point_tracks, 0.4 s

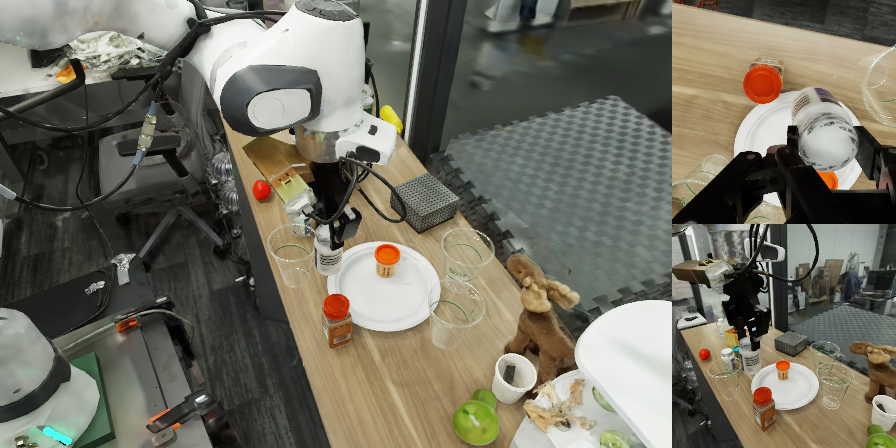R -11 16 734, 0 72 70, -51 -60 62, 39. Camera 742, 0 -71 -70
0: (328.8, 173.4, 0.651)
1: (338.9, 245.8, 0.716)
2: (320.1, 222.6, 0.753)

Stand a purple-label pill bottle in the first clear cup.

0: (285.1, 143.2, 0.708)
1: (292.3, 205.8, 0.786)
2: (288.9, 198.3, 0.799)
